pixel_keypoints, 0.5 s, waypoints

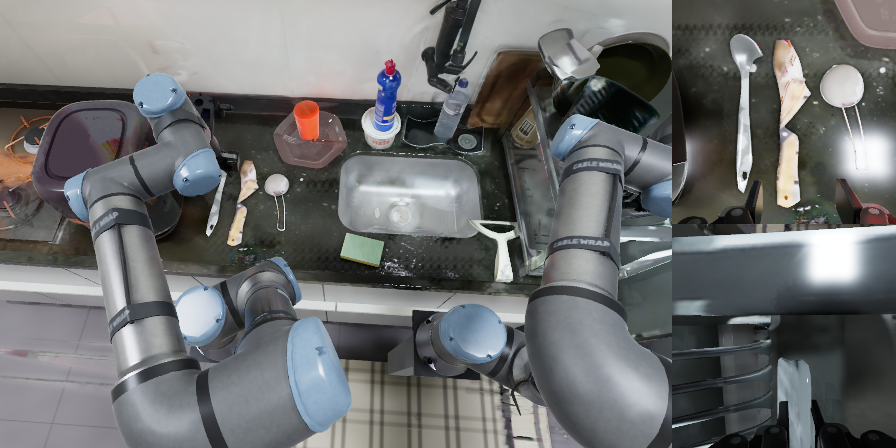R 611 -43 847, 15 41 90, -99 2 15, 16. L -279 -124 897, 1 26 96, 100 7 -3, 53. Camera 1005, 0 -41 -91

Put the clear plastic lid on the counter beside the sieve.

R803430499780471500765471499 L366388500400424500367421500
